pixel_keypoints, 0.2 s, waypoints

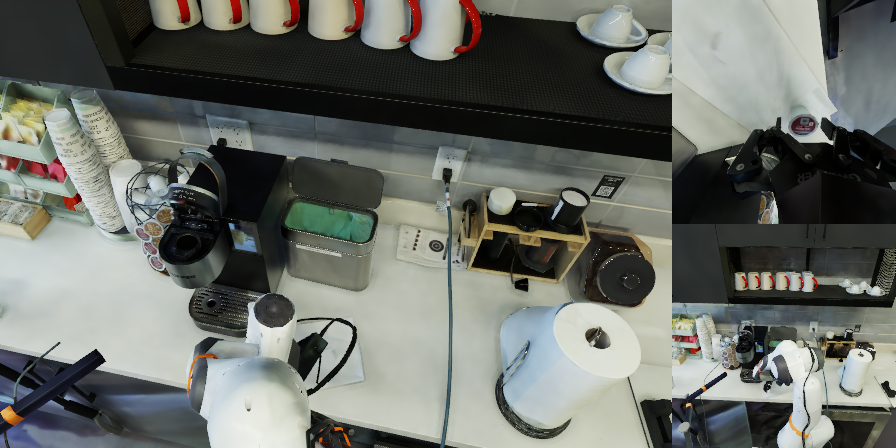R -167 335 1011, -18 55 81, -53 65 -55, 72. Camera 1029, 1 -65 -76

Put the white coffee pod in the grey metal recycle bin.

R431693513441690514415743510
